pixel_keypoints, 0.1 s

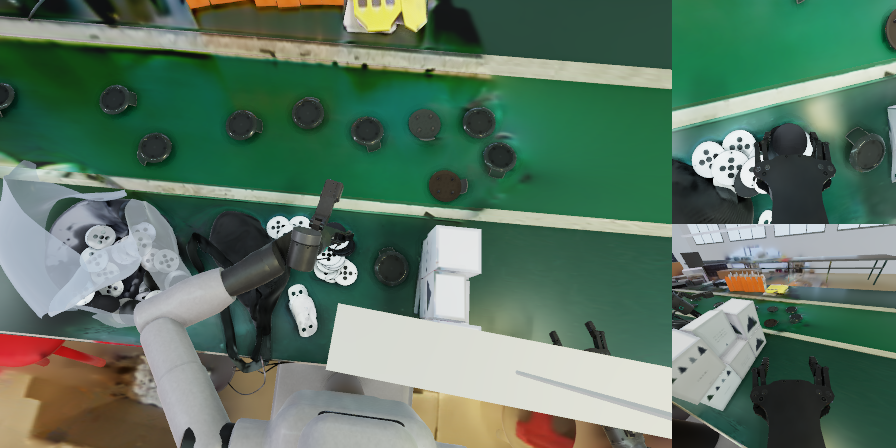R 491 224 970, -25 -85 47, 97 -24 7, 72. L -5 14 1202, 24 -14 96, 94 30 -19, 71. Camera 1205, -1 -20 -98

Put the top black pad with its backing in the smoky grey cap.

L486520500514515501483501499
